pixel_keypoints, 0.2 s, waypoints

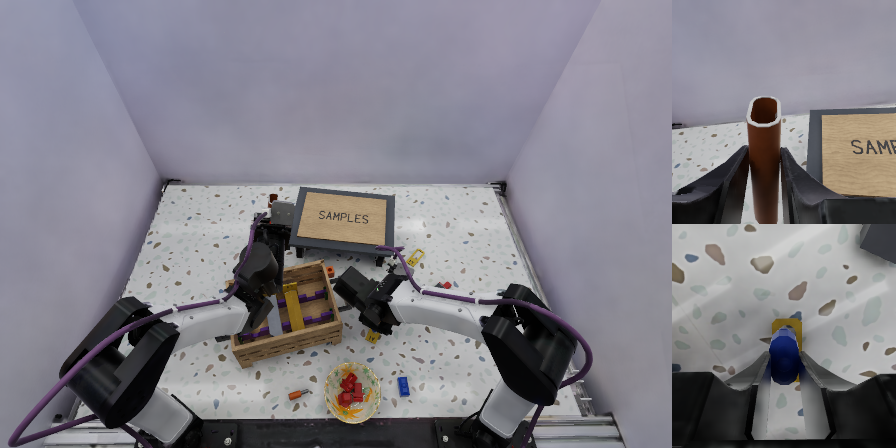R 104 232 877, 21 16 96, 88 39 -26, 22. L -145 -24 817, -4 -85 52, 97 9 21, 22. Camera 871, 2 -62 -78

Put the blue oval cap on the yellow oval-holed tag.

R537652507538642502546647508 L433556500441485497432484503
